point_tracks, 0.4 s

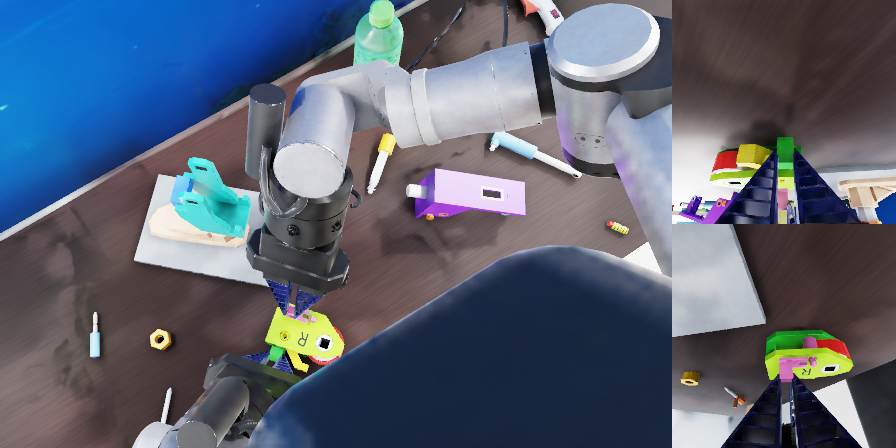R -57 109 825, -13 65 75, 95 30 -9, 12. L -81 177 843, 13 -12 98, -95 -29 9, 16. Camera 878, 0 -29 -96
0: (300.3, 251.1, 0.735)
1: (279.8, 305.2, 0.826)
2: (303.7, 313.2, 0.823)
10: (250.2, 393.9, 0.725)
11: (261.5, 354.7, 0.845)
12: (287.5, 363.2, 0.841)

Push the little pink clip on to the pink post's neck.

0: (306.1, 253.1, 0.735)
1: (289.4, 308.7, 0.825)
2: (304.1, 313.7, 0.823)
10: (250.2, 393.7, 0.725)
11: (267.3, 356.6, 0.844)
12: (281.7, 361.3, 0.842)
